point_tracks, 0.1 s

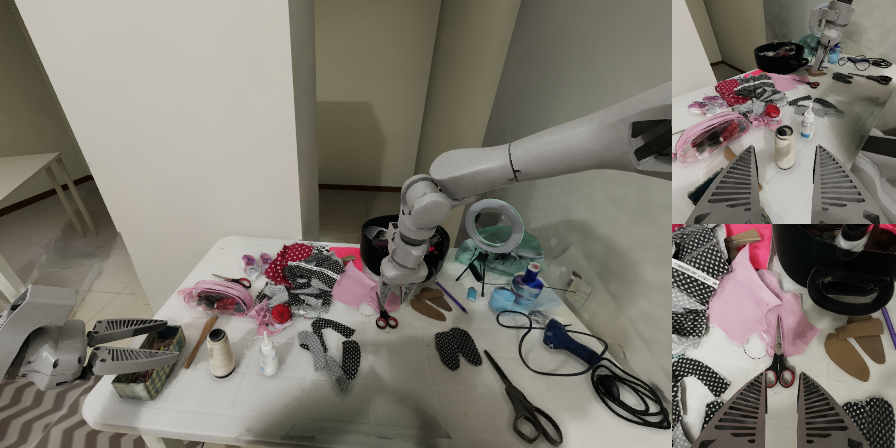R 151 201 725, -3 73 68, 99 -5 9, 42. L -323 219 507, 62 24 74, 64 39 -67, 79. Base. Camera 616, 1 -87 -50
0: (401.3, 271.5, 0.644)
1: (381.3, 300.0, 0.722)
2: (403.9, 298.3, 0.728)
10: (78.2, 346.9, 0.418)
11: (169.6, 360.1, 0.474)
12: (158.2, 324.2, 0.540)
base: (0.000, 0.000, 0.000)

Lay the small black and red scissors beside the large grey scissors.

0: (399.9, 269.8, 0.648)
1: (380.0, 298.0, 0.727)
2: (403.0, 296.4, 0.732)
10: (78.2, 346.9, 0.418)
11: (169.7, 360.4, 0.474)
12: (158.1, 324.0, 0.540)
base: (0.000, 0.000, 0.001)
